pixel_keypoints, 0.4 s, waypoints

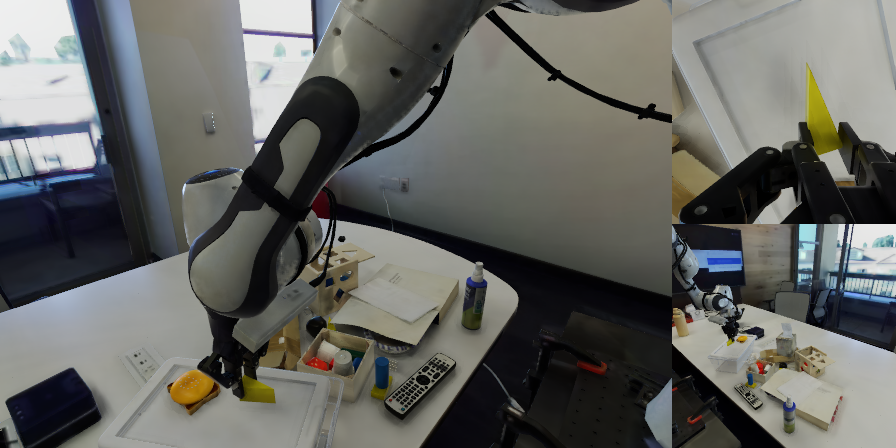R -146 256 592, 3 93 37, -52 33 -78, 25. Camera 629, -3 -93 -37

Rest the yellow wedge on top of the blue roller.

R497593654501672627496681663
